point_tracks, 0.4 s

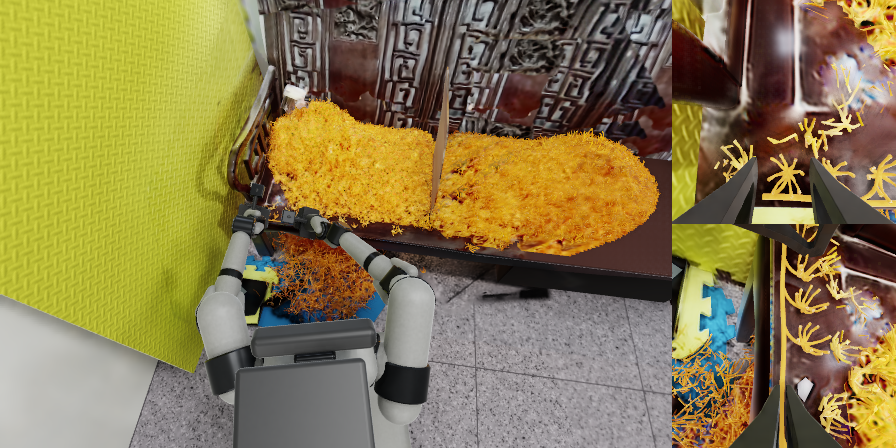R -145 -3 1389, -64 1 76, 16 -98 14, 4. L -272 -44 1402, 2 -21 98, 98 20 2, 33. Camera 1227, -2 -48 -88
0: (315.4, 223.0, 1.298)
1: (294.1, 226.6, 1.388)
2: (295.2, 220.0, 1.391)
10: (251.1, 218.2, 1.284)
11: (266.3, 213.1, 1.402)
12: (251.5, 210.0, 1.401)

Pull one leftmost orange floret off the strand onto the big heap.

0: (315.5, 223.0, 1.298)
1: (294.2, 226.1, 1.388)
2: (295.1, 220.5, 1.391)
10: (251.5, 219.7, 1.294)
11: (266.7, 214.6, 1.412)
12: (251.9, 211.6, 1.411)
